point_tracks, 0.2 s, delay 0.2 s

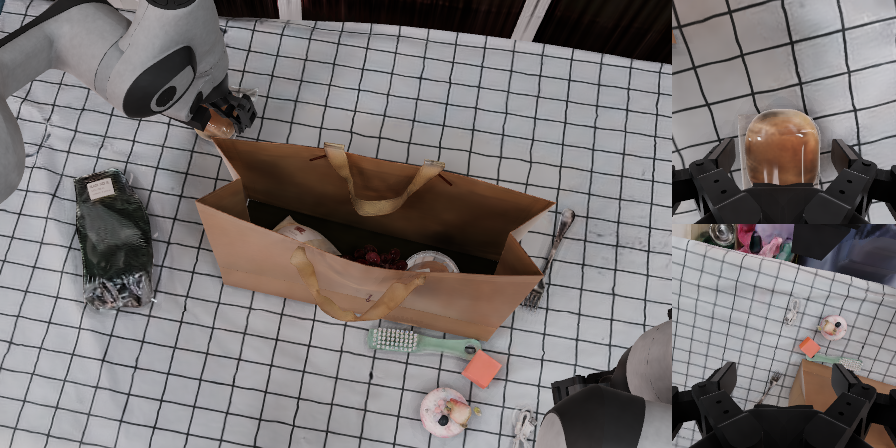R 280 172 768, 0 31 95, -100 7 -2, 85. L -189 -167 1183, 0 32 95, -91 -38 13, 85. Camera 1111, 0 -31 -95
0: (662.3, 381.8, 0.654)
1: (665.4, 391.1, 0.769)
2: (562.4, 398.7, 0.767)
10: (201.1, 77.6, 1.069)
11: (184.0, 104.2, 1.190)
12: (244.2, 128.9, 1.176)

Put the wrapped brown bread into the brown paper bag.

0: (662.4, 381.8, 0.654)
1: (665.6, 391.1, 0.769)
2: (562.3, 398.7, 0.767)
10: (206.4, 77.5, 1.085)
11: (189.2, 103.0, 1.206)
12: (249.0, 127.2, 1.193)
